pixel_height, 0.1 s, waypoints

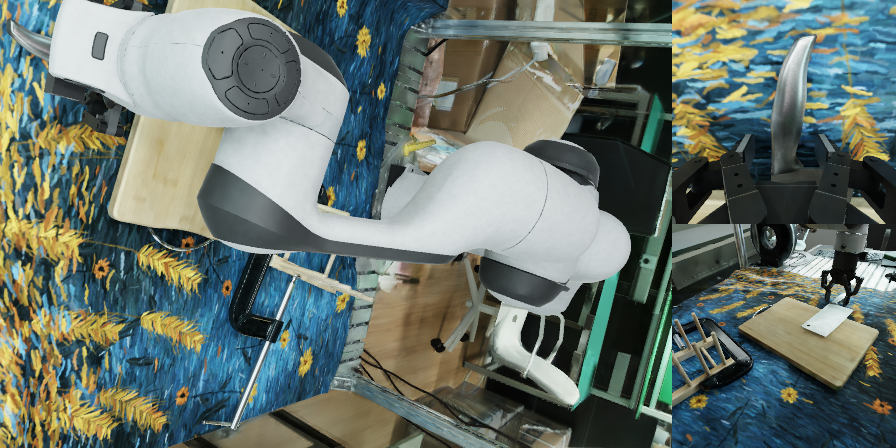R 343 614 -67, 19 98 -8, 37 0 93, 54. Camera 634, 73 58 -36, 62 -78 0

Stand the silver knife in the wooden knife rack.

R095069021500501499460
